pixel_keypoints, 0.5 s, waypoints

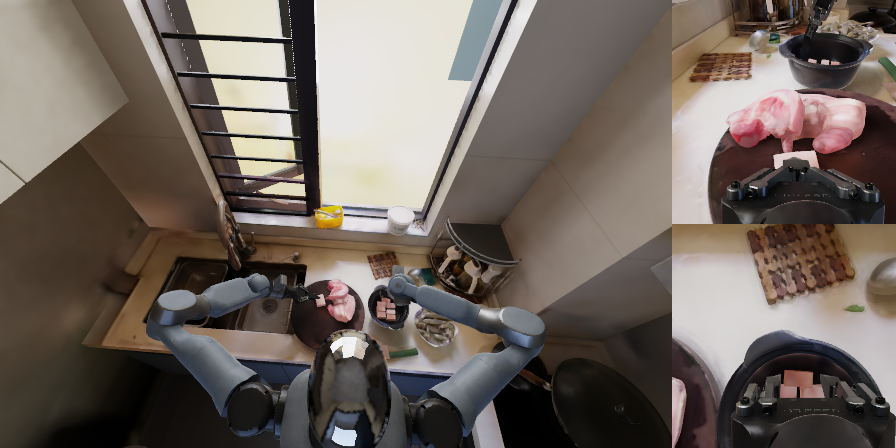R 238 329 1211, 1 36 93, 100 7 -4, 43. L -80 340 1219, 80 30 51, 12 76 -64, 0. Camera 1433, 2 -64 -76

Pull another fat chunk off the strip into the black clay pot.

R557599482544603483560605483 L460603500483613500483607500
